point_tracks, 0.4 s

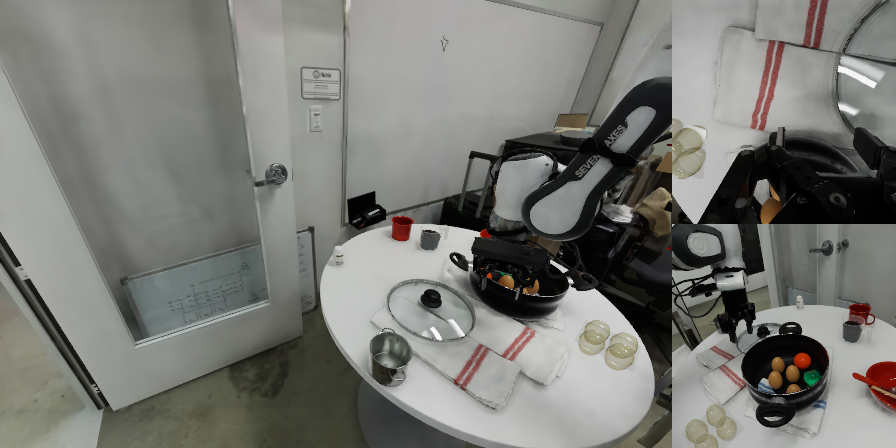R 417 171 688, 9 92 38, -77 -17 61, 67. Camera 582, 1 -89 -45
0: (506.7, 249.5, 0.642)
1: (520.0, 297.0, 0.661)
2: (481.0, 285.9, 0.714)

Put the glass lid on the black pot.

0: (472.8, 246.1, 0.668)
1: (483.1, 291.4, 0.694)
2: (448.6, 280.1, 0.742)
